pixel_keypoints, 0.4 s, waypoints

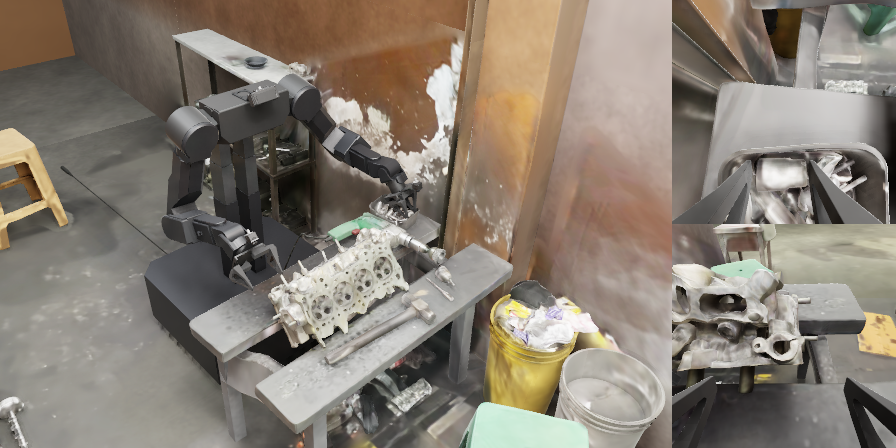R -200 154 1727, 62 70 -35, -75 39 -53, 99. L 257 -40 2129, 45 87 21, -67 48 -56, 42. Camera 1219, 0 -83 -56

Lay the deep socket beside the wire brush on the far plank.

L559438500570487503577479497
